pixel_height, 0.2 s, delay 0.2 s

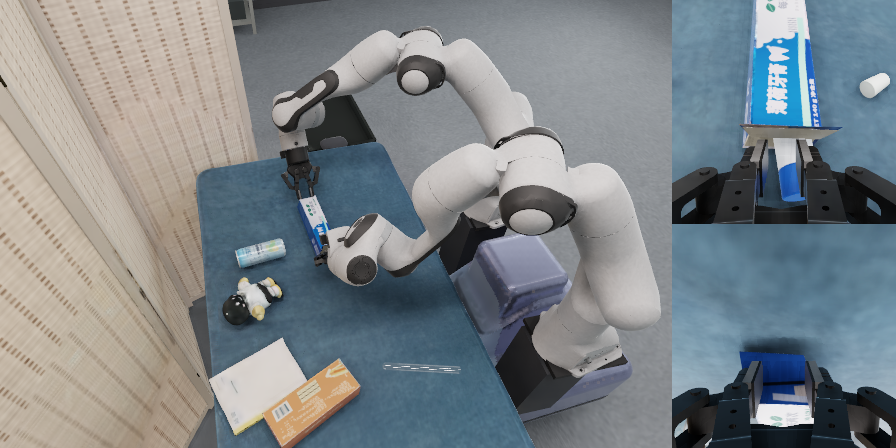R -106 1072 1052, 20 76 -62, 95 0 30, 30. L -16 1057 792, -22 71 67, 95 0 31, 20. Camera 1116, 0 76 65, 100 0 0

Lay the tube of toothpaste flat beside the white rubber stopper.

R306197036498500499501 L331253057499500499499
